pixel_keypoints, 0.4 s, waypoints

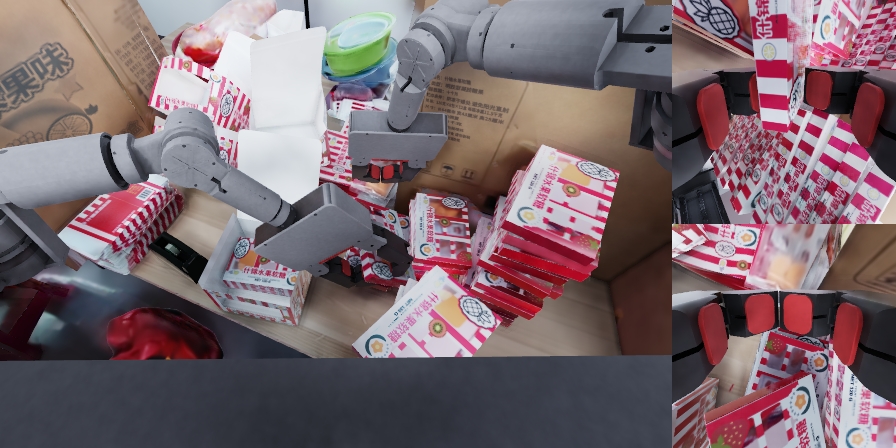R 120 -121 842, 4 20 98, 100 6 -5, 1. L 106 106 686, 64 40 65, 77 -39 -51, 3. Base. Head 0 54. Camera 801, -1 -58 -82

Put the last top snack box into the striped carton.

R551404500543431500548432500 L512523449552553457545557453 B500500500 E500500
